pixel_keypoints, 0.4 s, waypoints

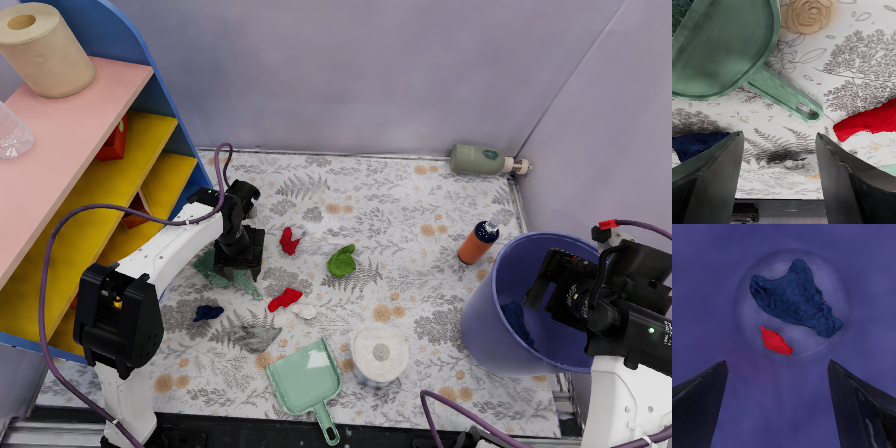R 372 132 628, 24 -8 97, 90 39 -19, 72. L -216 118 852, -1 49 87, 100 -2 2, 49. Camera 864, 2 -49 -87

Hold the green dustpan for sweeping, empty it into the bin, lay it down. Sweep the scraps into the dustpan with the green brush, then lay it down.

R762640372697568392762602390 L398540491417591474403556509
